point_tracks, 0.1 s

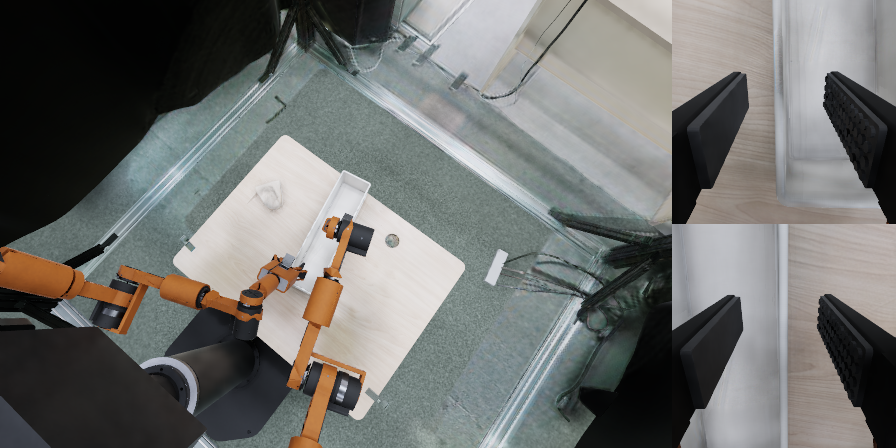R 26 28 1119, 10 6 99, 90 43 -12, 43. L -126 118 1098, 18 -13 98, 89 44 -10, 43. Camera 1202, 0 -24 -97
0: (341.0, 231.5, 0.999)
1: (335.1, 228.7, 1.122)
2: (353.5, 237.5, 1.115)
10: (282.1, 272.9, 0.980)
11: (303.9, 267.3, 1.094)
12: (285.8, 258.1, 1.101)

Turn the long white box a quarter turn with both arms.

0: (340.8, 232.4, 1.009)
1: (335.0, 229.4, 1.132)
2: (353.3, 238.2, 1.124)
10: (282.8, 273.0, 0.991)
11: (304.4, 267.5, 1.104)
12: (286.1, 258.2, 1.111)
